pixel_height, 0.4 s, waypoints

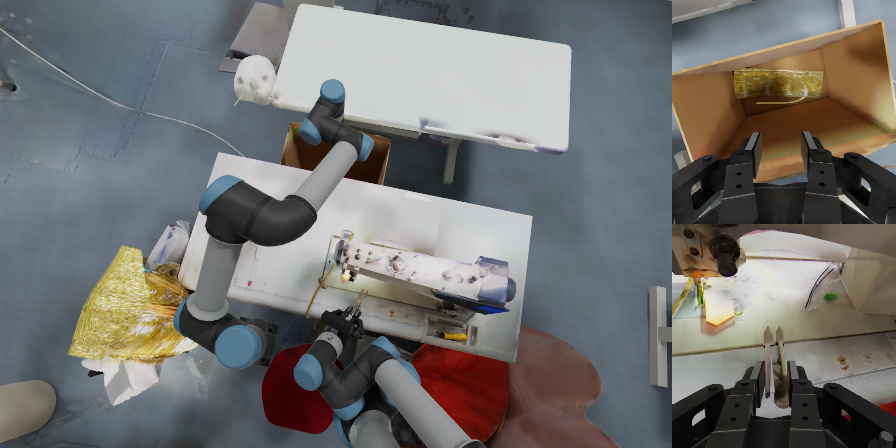R 55 1156 3, 44 73 52, 88 -24 -41, 19. L -10 1214 649, 0 100 1, -91 0 42, 34. Camera 1250, 0 97 25, 100 0 0

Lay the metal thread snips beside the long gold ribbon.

R340315065532506498481 L333137037500500500501
